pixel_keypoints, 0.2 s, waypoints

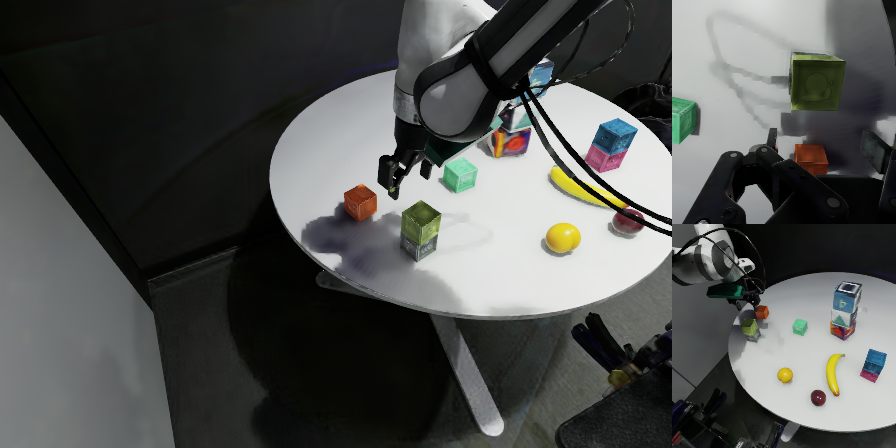R 138 -71 757, 4 64 77, -79 50 -37, 79. Camera 657, -9 -69 -72

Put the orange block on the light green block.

R559370551573425546533460545
